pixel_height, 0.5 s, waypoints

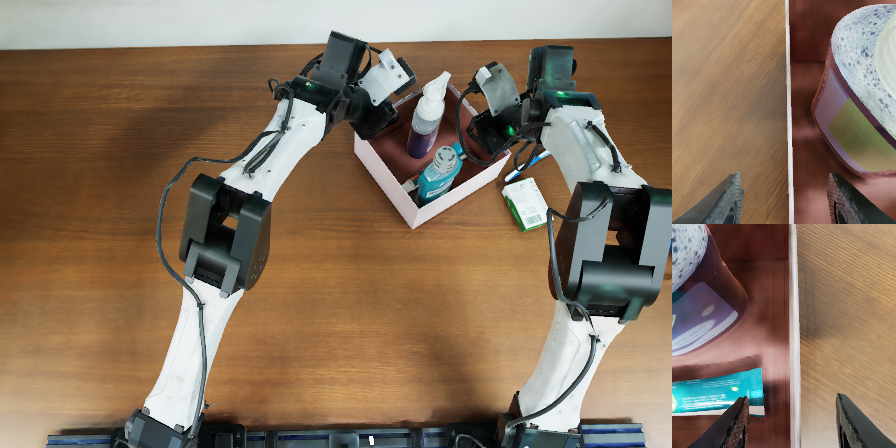R 246 842 521, -28 85 45, 84 0 54, 40. L 83 839 556, 59 72 38, 54 0 -84, 40. Camera 920, -1 93 37, 100 1 0

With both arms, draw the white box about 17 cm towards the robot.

R482127078500501500460 L388111079500500500460
